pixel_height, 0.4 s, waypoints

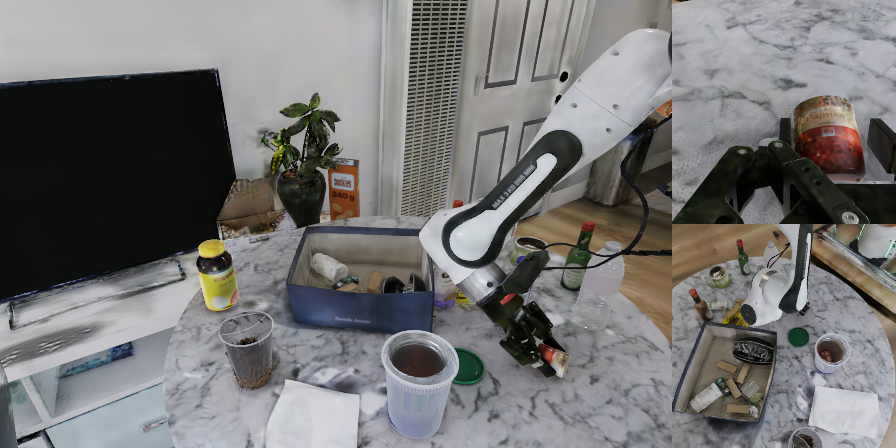R 393 570 551, 62 59 -52, -64 0 -76, 60. Camera 595, -1 45 89, 100 2 0

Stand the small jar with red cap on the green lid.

R551360022499500500445
